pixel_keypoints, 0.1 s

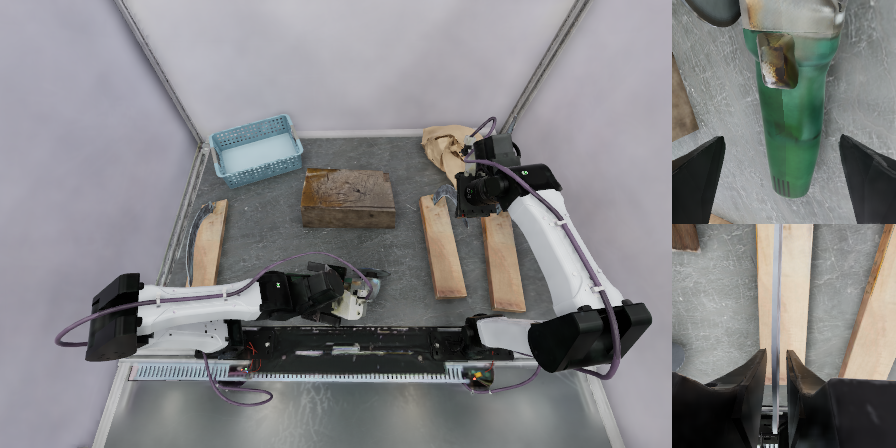R 309 -30 744, 3 1 100, 100 -2 -3, 15. L -33 163 792, 43 6 90, -11 99 -1, 86. Camera 855, -3 -49 -87

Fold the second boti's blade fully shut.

R647477503619483503630483503 L463603500485621500490565500
